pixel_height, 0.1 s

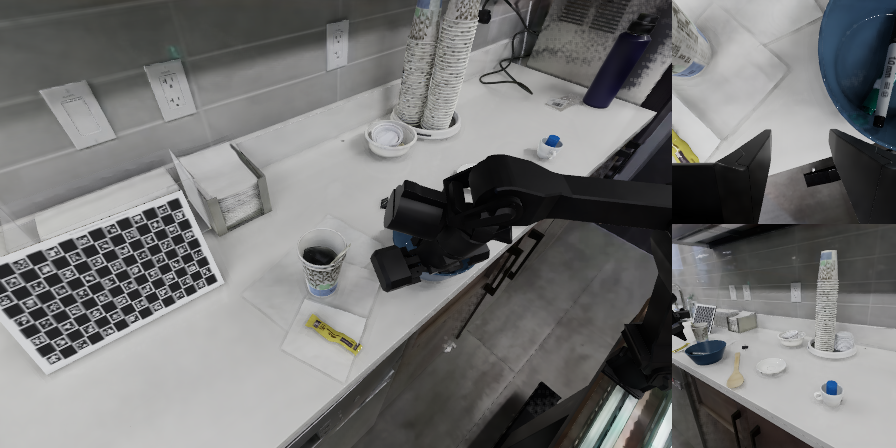R 145 469 334, -17 94 29, 93 5 37, 38. Camera 575, 1 73 69, 100 -2 0

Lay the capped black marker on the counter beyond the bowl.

R436253108491526495499
